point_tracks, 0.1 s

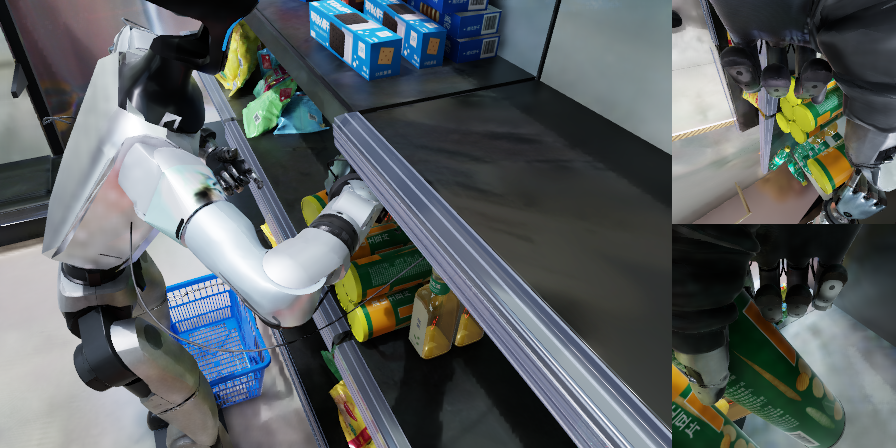R 43 -53 818, 52 23 83, 54 67 -52, 61, tips -12 -56 142, -11 -143 140, 8 -81 91, 21 -85 88, 33 -90 77. L -177 -100 955, 23 16 -96, 62 73 27, 62, tips -44 77 112, -36 162 108, -15 99 72, 1 101 74, 16 98 65. Camera 710, 0 -78 -63
0: (322.5, 167.6, 0.719)
1: (348.6, 175.7, 0.839)
2: (376.9, 207.5, 0.797)
3: (-0.012, -0.056, 0.142)
4: (-0.011, -0.143, 0.140)
5: (0.008, -0.081, 0.091)
6: (0.021, -0.085, 0.088)
7: (0.033, -0.090, 0.077)
10: (239.6, 167.8, 1.070)
11: (256.8, 187.6, 0.966)
12: (227.6, 154.5, 0.944)
13: (-0.044, 0.077, 0.112)
14: (-0.036, 0.162, 0.108)
15: (-0.015, 0.099, 0.072)
16: (0.001, 0.101, 0.074)
17: (0.016, 0.098, 0.065)

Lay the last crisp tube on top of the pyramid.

0: (343.2, 177.1, 0.738)
1: (374.0, 197.7, 0.847)
2: (390.5, 222.1, 0.810)
10: (237.3, 168.7, 1.072)
11: (255.1, 190.0, 0.970)
12: (225.6, 155.2, 0.946)
14: (-0.036, 0.161, 0.108)
